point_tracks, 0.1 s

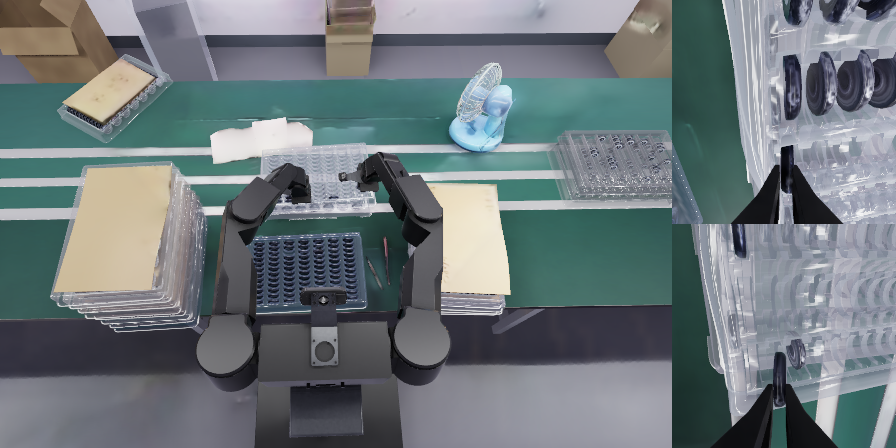R 98 -142 1455, -16 23 96, -7 -97 22, 8. L -119 -93 1464, 6 31 95, -8 -95 31, 8. Camera 1360, 1 -46 -89
0: (370.9, 173.6, 1.339)
1: (363.2, 188.8, 1.451)
2: (362.6, 181.5, 1.458)
10: (298.9, 185.5, 1.350)
11: (303.4, 195.1, 1.469)
12: (303.9, 202.0, 1.460)

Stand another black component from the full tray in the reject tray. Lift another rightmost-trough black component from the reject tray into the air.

0: (370.9, 173.7, 1.339)
1: (363.2, 188.3, 1.452)
2: (362.7, 182.1, 1.457)
10: (298.4, 184.4, 1.347)
11: (302.9, 195.0, 1.465)
12: (303.2, 200.6, 1.458)
